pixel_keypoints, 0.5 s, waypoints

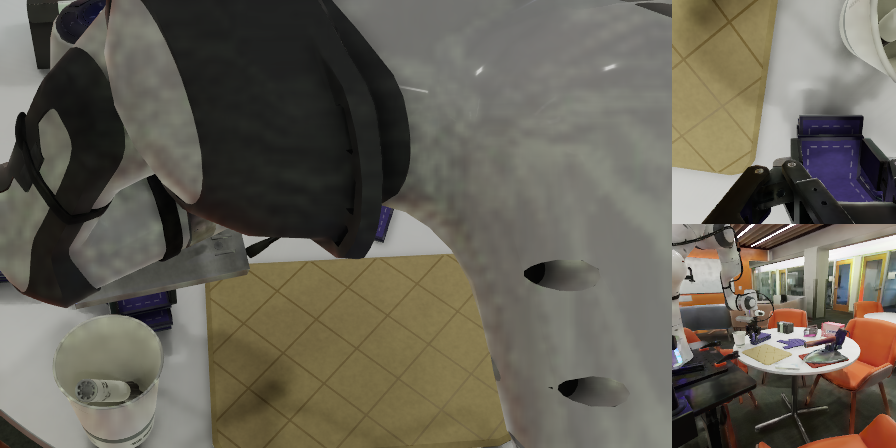R -179 67 973, -8 60 80, -96 18 -23, 49. Camera 871, 8 -61 -79

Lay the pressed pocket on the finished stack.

R296489498353592500260620496
